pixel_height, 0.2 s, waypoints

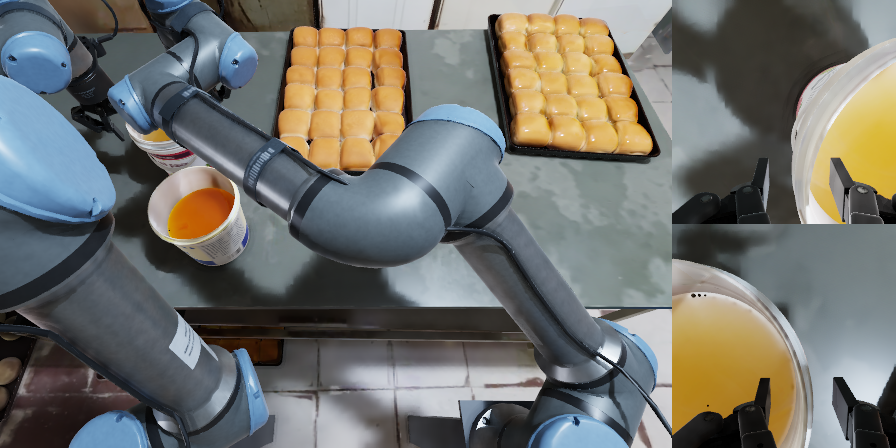R -311 592 623, -17 96 21, 91 7 40, 44. L -470 590 552, 6 100 3, 91 -7 40, 43. Camera 753, -1 88 47, 100 2 0

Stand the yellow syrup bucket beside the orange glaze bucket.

R209110154500500500496 L133134154500500500497
